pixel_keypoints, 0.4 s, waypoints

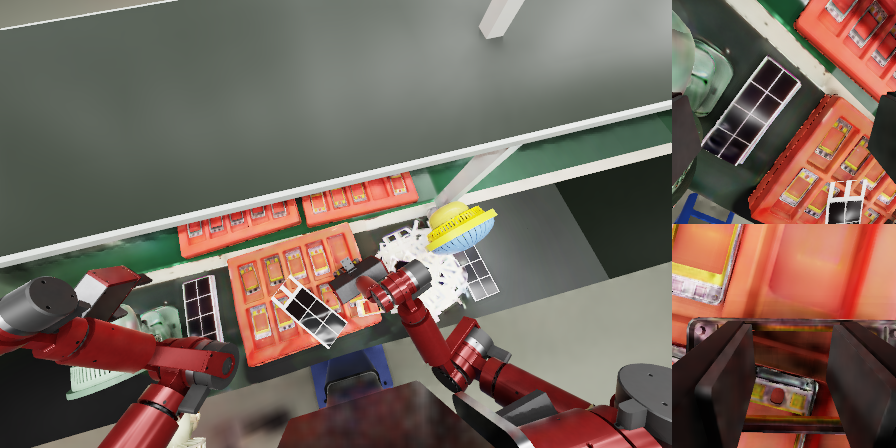R 37 144 806, -21 -4 98, 85 -51 16, 32. L -460 160 584, -8 5 100, 57 -82 9, 78. Camera 904, 0 -31 -95

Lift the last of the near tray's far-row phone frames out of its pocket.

R521591494504580496521567496
